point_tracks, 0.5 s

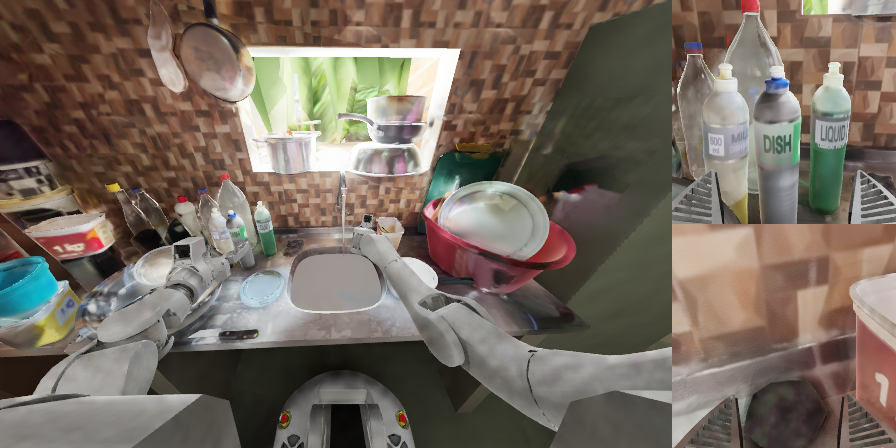R 150 55 945, 19 0 98, 97 17 -18, 80. L -350 74 612, -12 -29 95, 99 -6 11, 104. Base. Camera 678, 0 -86 -50
0: (364.9, 236.4, 0.827)
1: (356.0, 233.2, 0.954)
2: (375.7, 236.8, 0.936)
10: (209.5, 265.2, 0.498)
11: (248.3, 245.5, 0.619)
12: (208.3, 248.3, 0.605)
base: (0.000, 0.000, 0.000)

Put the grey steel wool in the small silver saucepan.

0: (364.3, 237.0, 0.841)
1: (356.1, 233.8, 0.967)
2: (374.6, 237.3, 0.950)
10: (209.6, 265.1, 0.498)
11: (248.4, 245.4, 0.619)
12: (208.3, 248.2, 0.605)
